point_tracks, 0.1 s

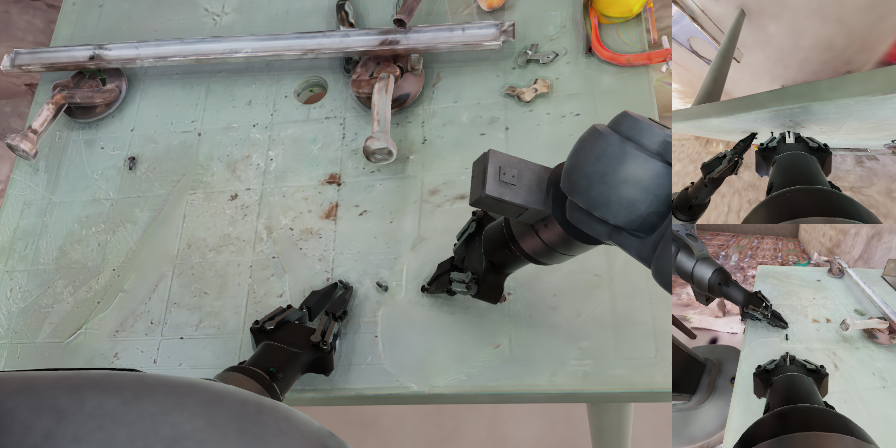R 102 66 945, -42 35 84, 14 -89 44, 6. L 5 72 972, 47 -49 74, -88 -21 42, 17. Camera 852, -24 -51 -83
0: (498.7, 250.0, 0.844)
1: (432.4, 298.6, 0.939)
2: (434.7, 276.0, 0.950)
10: (283.1, 358.2, 0.884)
11: (325.0, 287.2, 0.980)
12: (355.6, 295.5, 0.964)

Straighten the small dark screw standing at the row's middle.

0: (478.6, 239.6, 0.828)
1: (426.7, 290.2, 0.929)
2: (424.7, 270.7, 0.937)
10: (283.3, 359.2, 0.883)
11: (324.2, 287.8, 0.980)
12: (356.9, 296.9, 0.963)
